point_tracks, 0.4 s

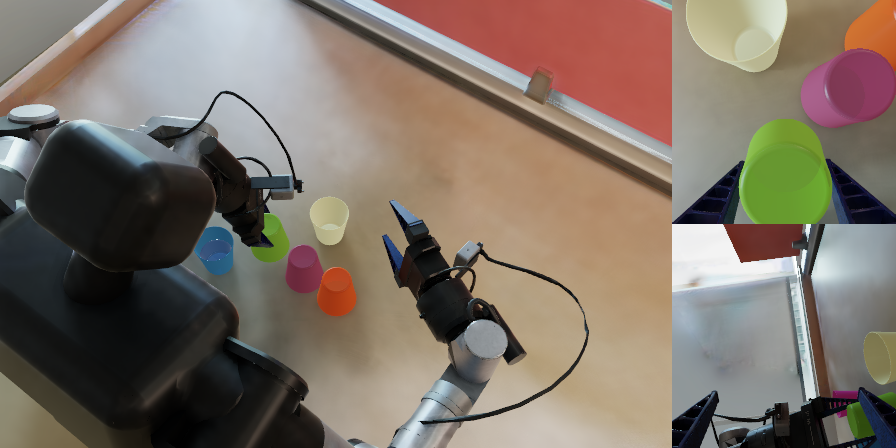R 97 -3 1256, -38 -77 51, -7 58 81, 103. L -130 12 1393, 42 43 80, 8 86 -50, 62. Camera 1300, 0 -51 -86
0: (421.1, 277.1, 1.195)
1: (395.8, 201.2, 1.206)
2: (386.8, 241.7, 1.307)
10: (236.8, 202.5, 1.298)
11: (270.4, 248.4, 1.373)
12: (268.9, 212.3, 1.414)

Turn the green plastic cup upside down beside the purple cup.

0: (421.1, 277.1, 1.195)
1: (395.8, 201.1, 1.206)
2: (386.7, 241.7, 1.307)
10: (239.1, 208.5, 1.312)
11: (272.1, 252.6, 1.388)
12: (270.7, 219.0, 1.427)
